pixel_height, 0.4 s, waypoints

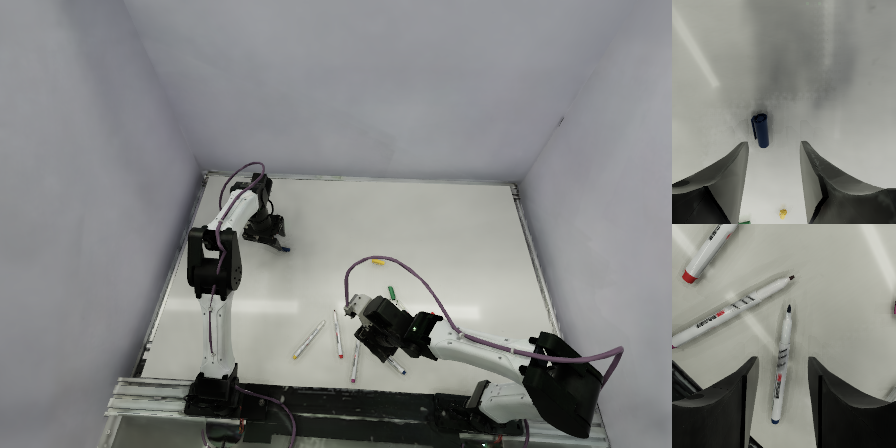R 102 934 264, -36 89 28, 61 0 79, 39. L -188 940 585, 1 100 8, 22 -8 97, 39. Camera 978, -1 82 57, 100 1 0

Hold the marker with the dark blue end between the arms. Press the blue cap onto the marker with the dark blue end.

R380347033497510496499 L280243027497502500499
